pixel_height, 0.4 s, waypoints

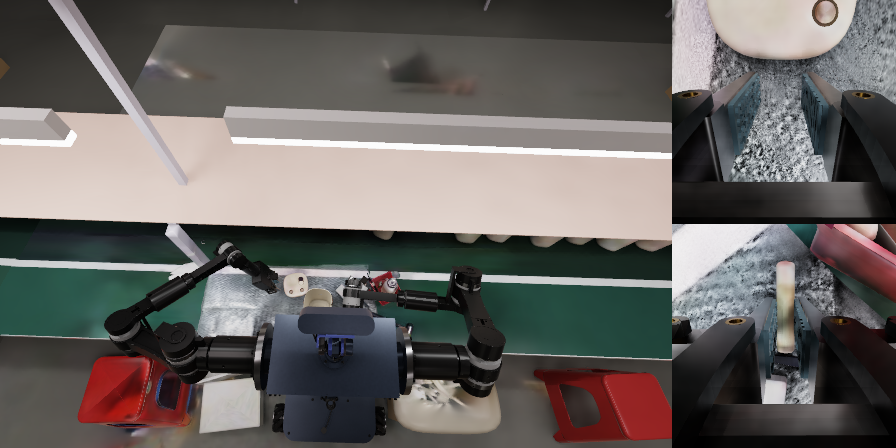R 146 1399 430, 18 96 23, 80 -1 -60, 11. L -241 1377 438, 25 97 5, 18 0 -98, 29. Camera 1422, 2 88 48, 100 -2 0

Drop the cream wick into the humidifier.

R342287137488516515495 L277286045500500500501
